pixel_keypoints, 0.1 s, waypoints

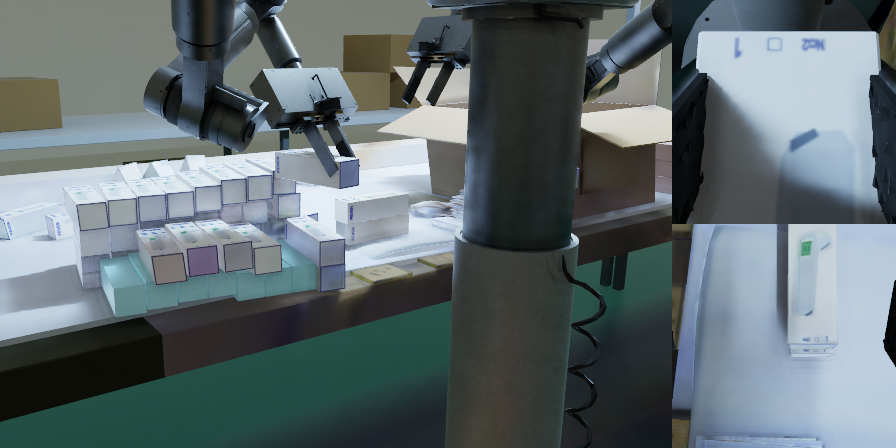R 168 -253 1371, -44 89 -10, -58 -19 79, 64. L 9 -94 1092, 44 86 -24, -71 17 -69, 37. Camera 370, 0 -97 -24

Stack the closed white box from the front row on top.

R615211496605289493574287496 L481291513508383520527378520
